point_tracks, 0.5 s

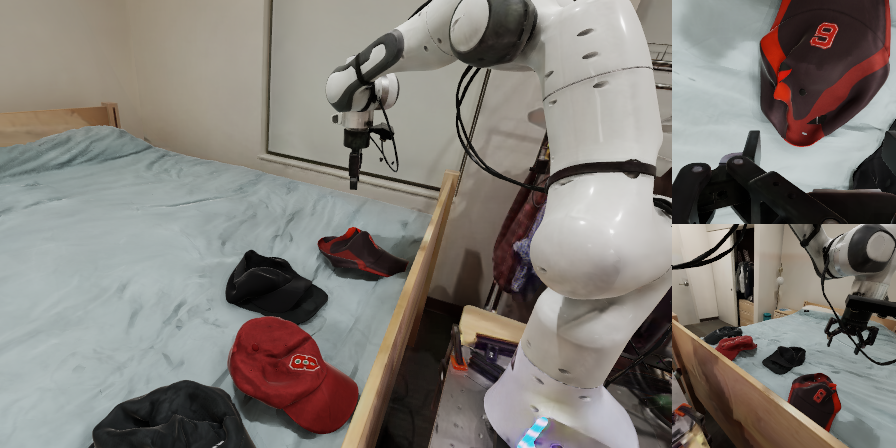R 55 -116 1040, -3 92 39, -12 39 -91, 88. Camera 573, 10 -90 -42
0: (356.6, 144.5, 0.993)
1: (355.9, 180.1, 1.089)
2: (353.2, 190.5, 0.991)

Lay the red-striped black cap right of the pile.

0: (357.8, 146.6, 0.997)
1: (357.1, 181.3, 1.096)
2: (354.2, 192.5, 0.998)
